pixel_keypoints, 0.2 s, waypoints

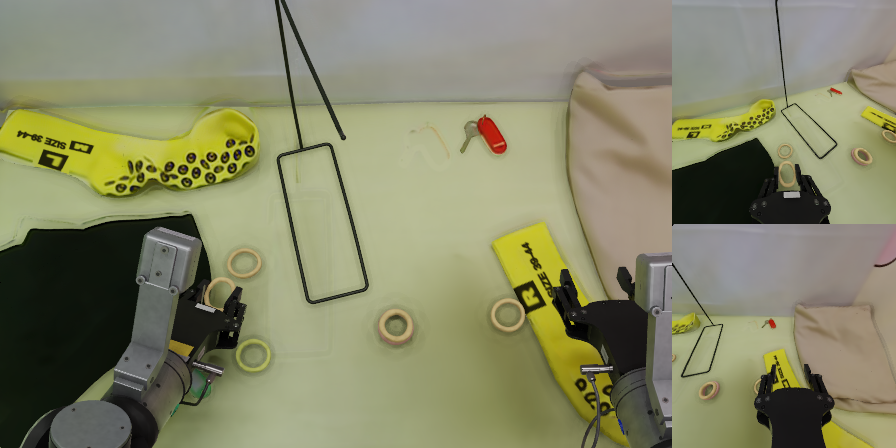R 267 60 775, -2 -58 81, 100 -3 0, 51. L -128 77 818, 22 -41 88, 95 28 -11, 30. Camera 851, -1 -39 -92

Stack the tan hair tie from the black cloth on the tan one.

R798716500722589500795586500 L352709496418624495381605495
